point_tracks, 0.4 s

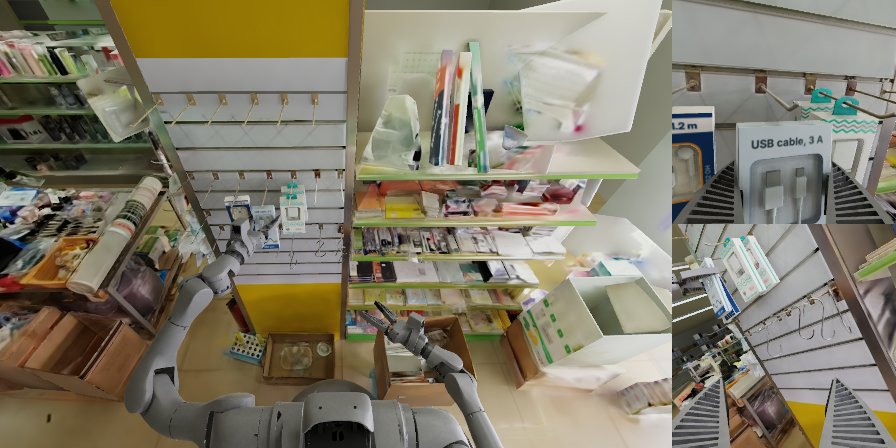R 134 336 1158, -75 -45 49, 59 -11 80, 108. L -264 -27 1111, 24 -55 80, 97 13 -20, 88. Camera 2311, 0 -70 -72
0: (395.5, 327.3, 1.099)
1: (361.5, 314.3, 1.107)
2: (377.5, 303.3, 1.209)
10: (251.9, 235.2, 1.014)
11: (279.9, 218.7, 1.100)
12: (253.6, 215.2, 1.121)

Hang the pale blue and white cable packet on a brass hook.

0: (395.5, 327.3, 1.099)
1: (361.4, 314.3, 1.106)
2: (377.7, 303.2, 1.210)
10: (254.2, 236.2, 1.029)
11: (280.4, 217.8, 1.111)
12: (255.3, 214.2, 1.128)
